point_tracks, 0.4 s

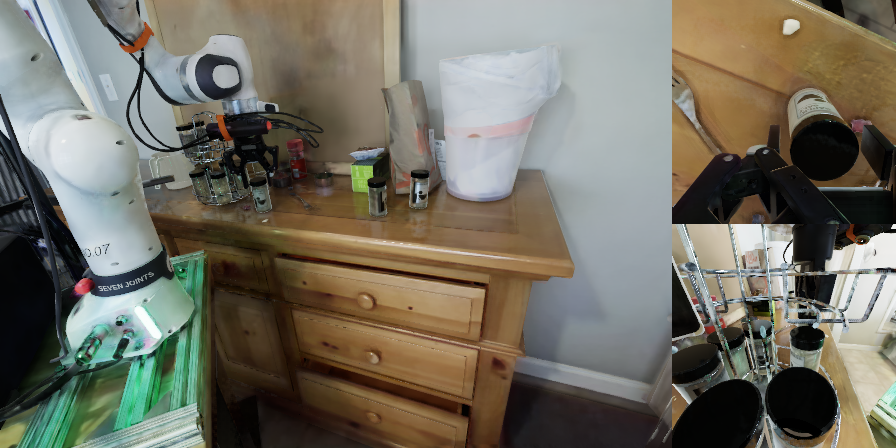R -210 -108 878, 9 89 45, -100 8 5, 61. Camera 357, -10 -89 -45
0: (248.8, 139.4, 0.824)
1: (273.1, 182.8, 0.876)
2: (243.5, 185.4, 0.881)

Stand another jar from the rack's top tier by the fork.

0: (242.6, 117.6, 0.801)
1: (268.1, 163.6, 0.852)
2: (238.0, 166.0, 0.860)
